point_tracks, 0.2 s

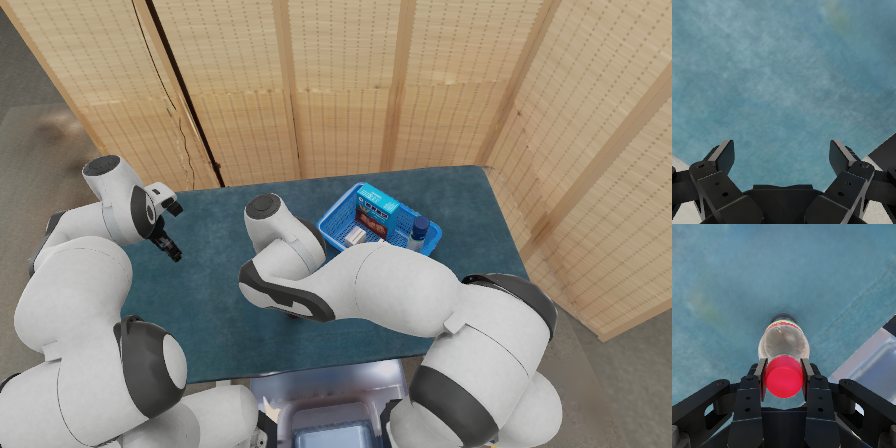R -133 147 993, 2 55 83, 75 54 -37, 29. L -449 67 1007, 1 55 83, 78 52 -36, 85. Camera 1148, -1 -55 -83
0: (278.7, 258.2, 0.893)
1: (278.8, 274.7, 1.002)
2: (292.0, 285.8, 0.984)
10: (147.3, 224.1, 0.907)
11: (179.1, 260.0, 0.988)
12: (154.6, 238.7, 1.025)

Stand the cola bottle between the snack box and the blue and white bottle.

0: (288.9, 237.5, 0.860)
1: (291.4, 260.2, 0.963)
2: (297.1, 264.8, 0.956)
10: (147.3, 224.1, 0.907)
11: (179.1, 260.0, 0.988)
12: (154.7, 238.6, 1.026)
